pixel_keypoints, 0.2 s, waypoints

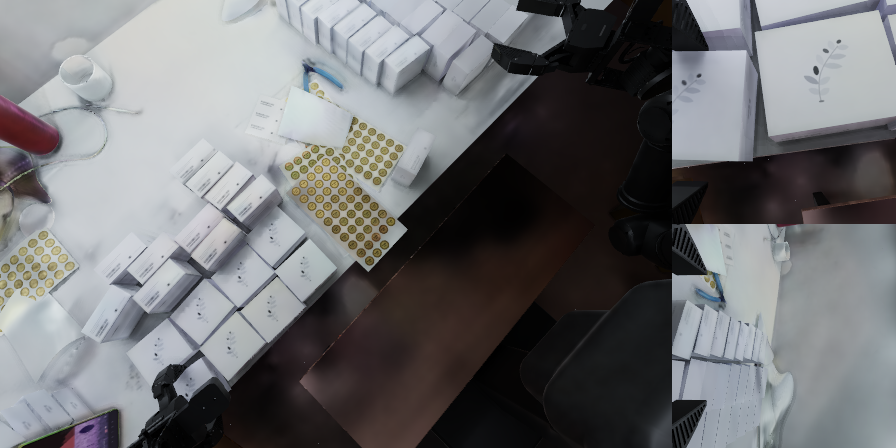R 294 -366 614, -83 -42 36, 50 -85 17, 108. L -281 341 691, -14 3 99, 58 81 5, 108. Camera 763, 0 -21 -98

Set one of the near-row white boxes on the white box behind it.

L346798492382783496344710489
